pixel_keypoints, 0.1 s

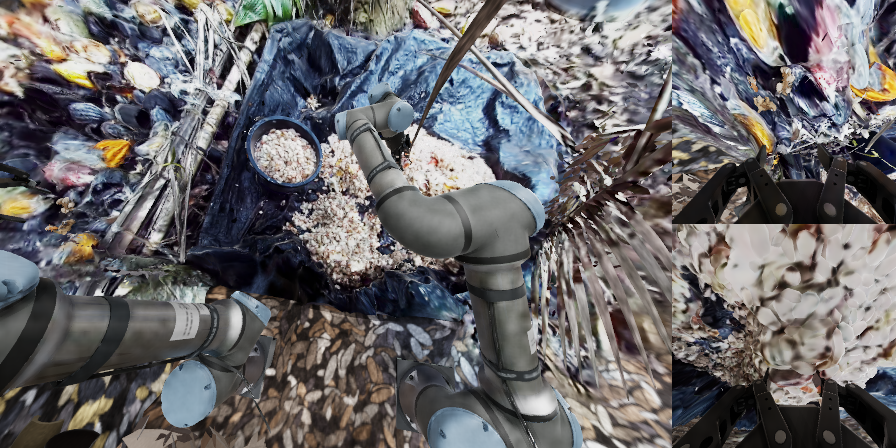R 296 -259 819, 51 53 68, 53 -81 23, 65. L -741 -45 466, 13 28 95, 45 -87 20, 79. Camera 803, -7 -37 -93

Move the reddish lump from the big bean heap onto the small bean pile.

R556369457562411467567399456 L118437500218446502185501499
